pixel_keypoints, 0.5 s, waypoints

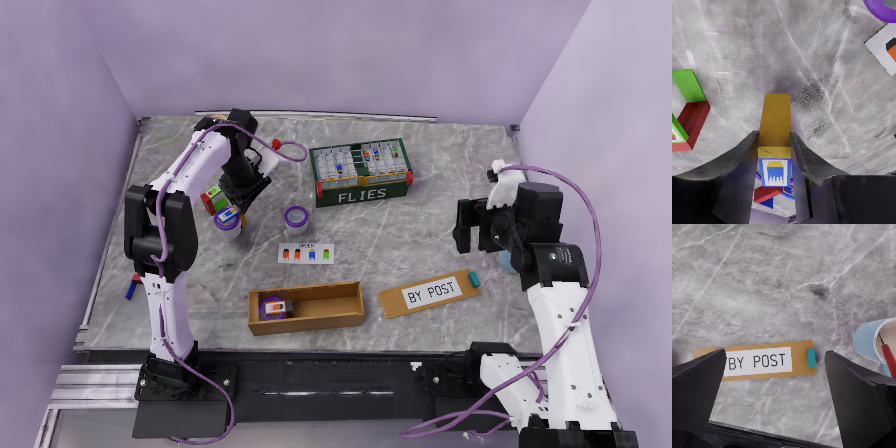R 283 9 844, -16 -32 93, 98 -15 12, 84. L -229 -45 1017, 10 43 90, 65 65 -39, 26. Camera 965, 2 -51 -86

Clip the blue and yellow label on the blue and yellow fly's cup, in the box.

R673541500 L383478311407525336404514329
